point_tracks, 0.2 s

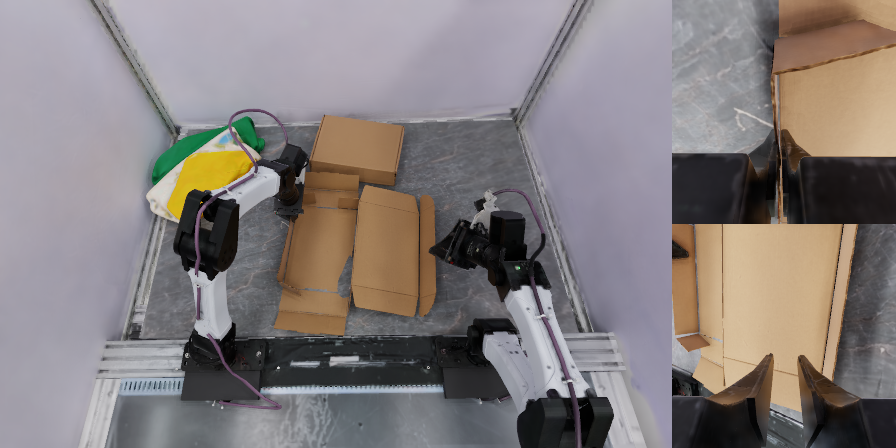R 244 61 908, -43 -26 87, 83 27 49, 22. L -124 -19 1092, 6 24 97, 99 8 -8, 2. Camera 982, -4 -48 -88
0: (476.0, 267.6, 0.804)
1: (432.4, 247.6, 0.898)
2: (444.5, 251.8, 0.918)
10: (284.7, 205.4, 0.976)
11: (296.5, 217.6, 1.091)
12: (289.0, 217.0, 1.093)

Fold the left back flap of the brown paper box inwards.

0: (467.7, 275.7, 0.788)
1: (426.0, 258.9, 0.889)
2: (440.0, 262.4, 0.906)
10: (284.7, 205.4, 0.976)
11: (296.2, 217.6, 1.091)
12: (289.3, 217.0, 1.093)
